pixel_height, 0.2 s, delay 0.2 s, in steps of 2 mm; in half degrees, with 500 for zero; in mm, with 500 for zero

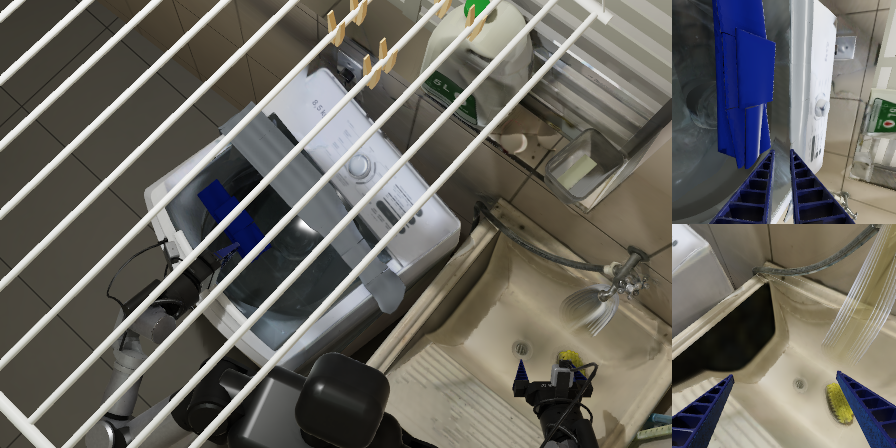R 469 1895 156, -2 60 80, 100 3 0, 103. L -239 1921 428, 58 41 70, 27 -91 30, 17. Camera 2201, 0 97 24, 100 0 0

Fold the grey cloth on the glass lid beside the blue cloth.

L235244152497500504501
